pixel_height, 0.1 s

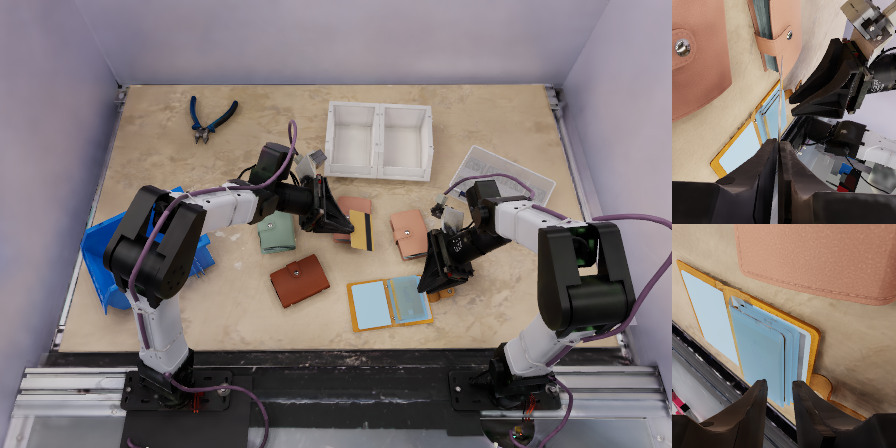R 184 924 362, -63 77 -8, 76 63 11, 18. L 23 867 467, 88 46 6, 47 -88 -1, 0. Camera 959, 0 88 48, 100 0 0

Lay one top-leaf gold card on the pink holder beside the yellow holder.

R427273058496501508512 L337219087494514505499
